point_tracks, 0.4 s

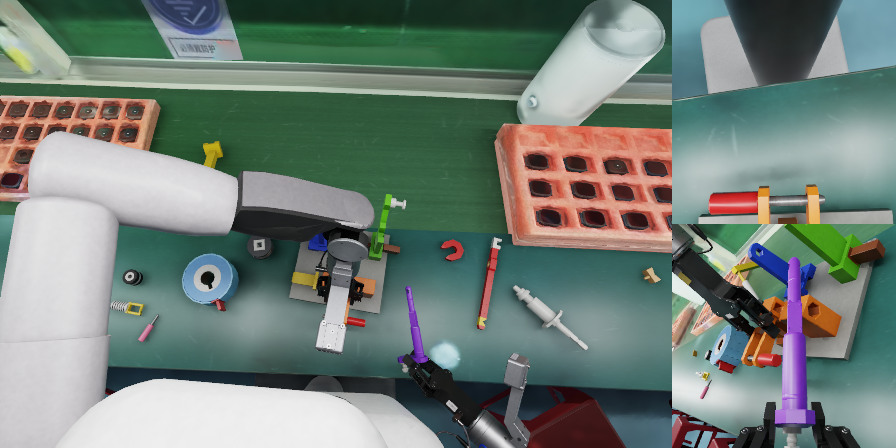R 149 262 682, -66 -54 52, 58 7 81, 26. L 7 155 740, -4 56 83, -99 -16 6, 46. Camera 841, 0 -33 -94
0: (466.6, 410.2, 0.620)
1: (408.4, 362.7, 0.664)
2: (418.1, 356.9, 0.701)
10: (342.5, 272.9, 0.640)
11: (323.9, 295.6, 0.742)
12: (355.0, 301.0, 0.738)

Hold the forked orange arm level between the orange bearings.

0: (466.6, 410.2, 0.620)
1: (410.2, 361.6, 0.670)
2: (416.5, 357.8, 0.695)
10: (342.4, 274.3, 0.647)
11: (327.7, 297.4, 0.748)
12: (350.8, 301.4, 0.745)
